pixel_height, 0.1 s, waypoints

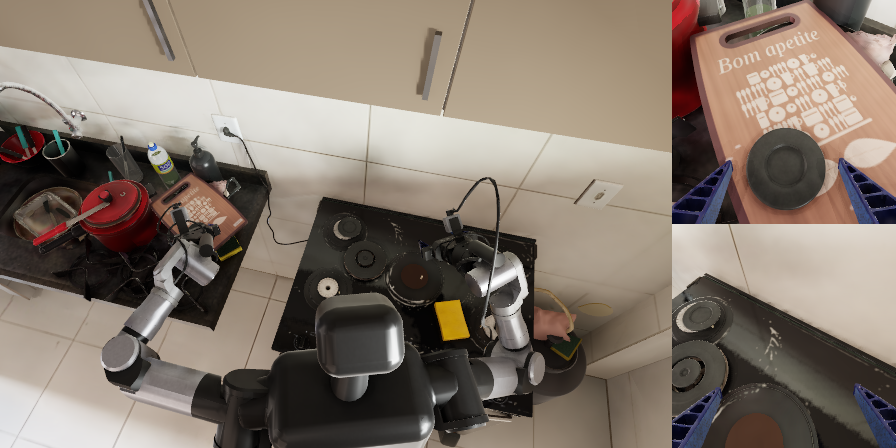R 278 1076 608, -31 58 75, 93 3 36, 103. L -467 1107 656, -31 60 74, 92 -2 40, 86. Camera 1251, -2 85 52, 100 2 0

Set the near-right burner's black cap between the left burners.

R436236175 L221221177498526501506
